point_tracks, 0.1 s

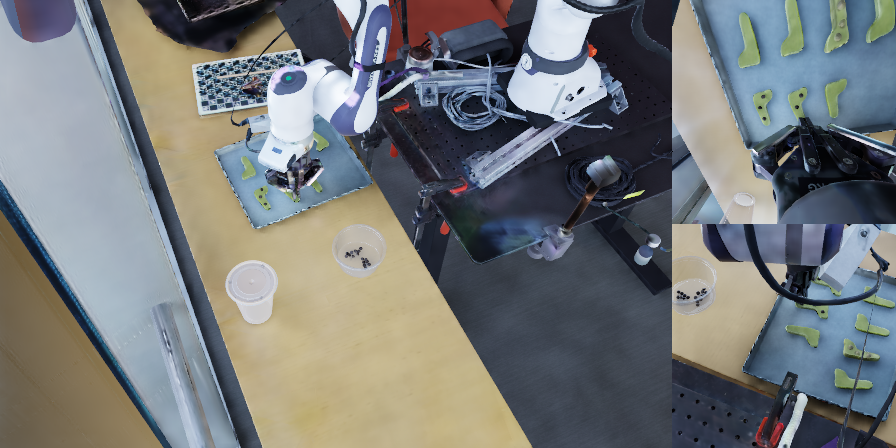R -92 -73 1534, 0 58 82, 96 -24 17, 6. Camera 1241, 0 -58 -82
0: (292.8, 157.6, 1.436)
1: (290.2, 193.4, 1.531)
2: (301.1, 190.8, 1.536)

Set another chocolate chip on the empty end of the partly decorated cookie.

0: (291.7, 156.7, 1.432)
1: (290.6, 192.5, 1.528)
2: (299.0, 190.3, 1.532)
